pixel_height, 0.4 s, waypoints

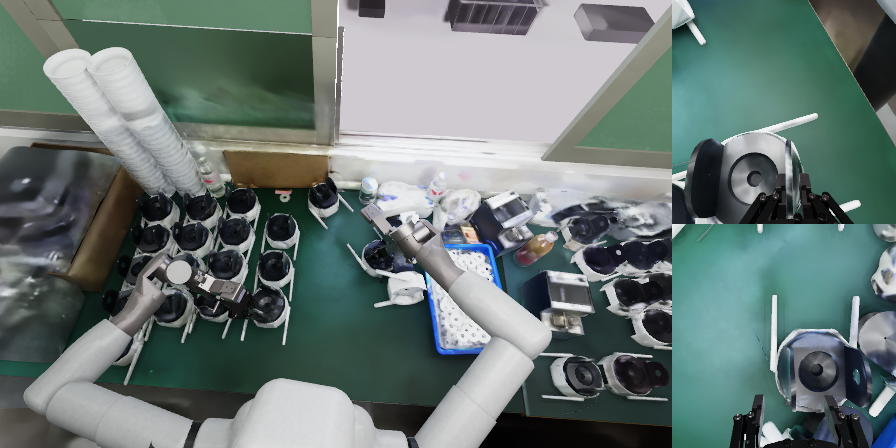R 161 1017 445, -18 95 25, 81 0 58, 56. L -216 1012 248, 67 69 -26, -37 0 -93, 12. Camera 1172, 2 88 48, 100 -2 0

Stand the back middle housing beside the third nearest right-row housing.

R378254154500500500499 L254316110499501500488
